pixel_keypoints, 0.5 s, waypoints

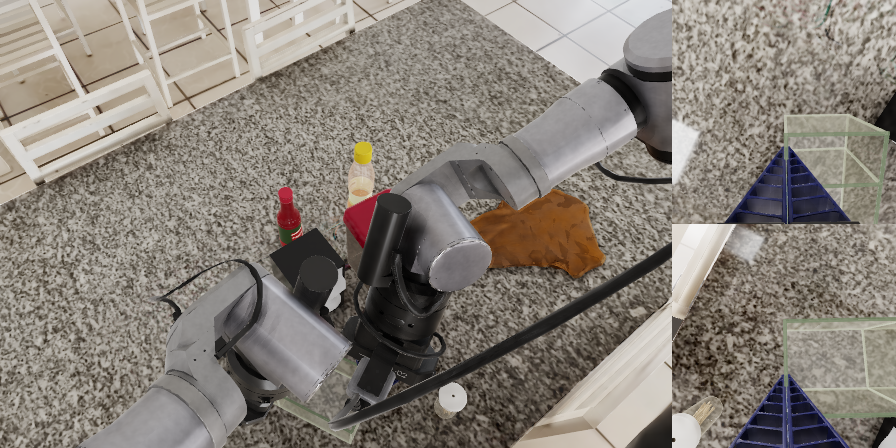R 45 228 695, -21 83 52, -90 -38 24, 3. L -101 221 701, -21 44 87, 44 -75 49, 3. Camera 770, 0 -55 -84

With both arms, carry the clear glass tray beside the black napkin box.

R561636438552752440520728448 L432698435431706453414752436
